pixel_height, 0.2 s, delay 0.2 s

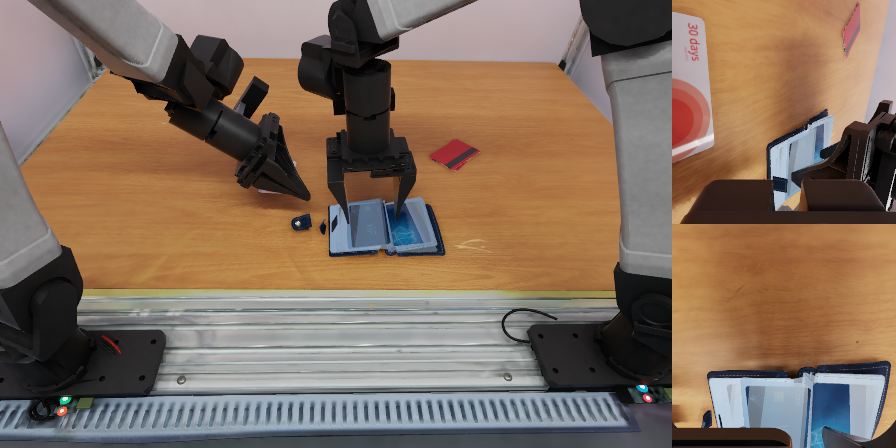R 60 393 407, 9 99 -5, 100 -9 3, 66. L -39 371 422, 80 60 1, 60 -80 4, 0. Camera 425, 2 71 70, 100 -2 0

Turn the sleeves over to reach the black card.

R365209033505501496501 L301193055501501500500
